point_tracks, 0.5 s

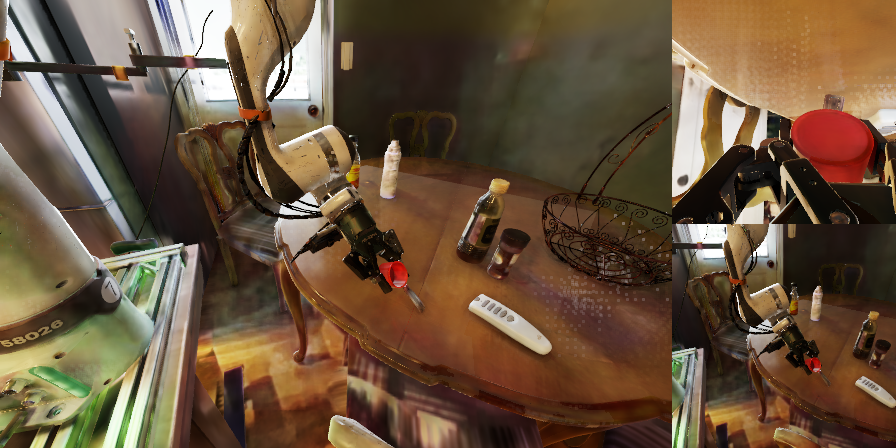R 118 115 482, 54 82 -21, 75 -35 56, 51. Camera 412, 1 -84 -55
0: (361.2, 231.9, 0.507)
1: (383.3, 290.1, 0.462)
2: (405.0, 273.0, 0.502)

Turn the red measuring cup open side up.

0: (358.2, 241.8, 0.531)
1: (385.5, 292.7, 0.499)
2: (394.4, 285.3, 0.516)
